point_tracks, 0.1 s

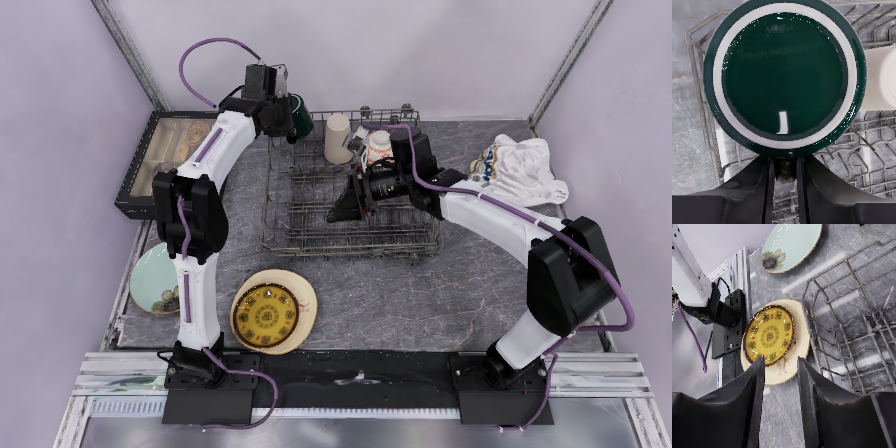R -6 -24 744, -95 17 24, 15 -42 89, 26. L -120 -243 942, 23 -26 94, 97 -1 -24, 13. Camera 853, -3 -49 -87
0: (391.5, 201.2, 0.715)
1: (331.4, 216.7, 0.723)
2: (335.0, 207.9, 0.765)
10: (271.2, 130.6, 0.830)
11: (295.8, 129.4, 0.938)
12: (283.7, 130.4, 0.946)

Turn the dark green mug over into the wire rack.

0: (387.3, 211.1, 0.723)
1: (329.8, 230.2, 0.741)
2: (332.9, 218.1, 0.778)
10: (280.7, 134.1, 0.863)
11: (297.5, 136.2, 0.978)
12: (290.2, 135.8, 0.981)
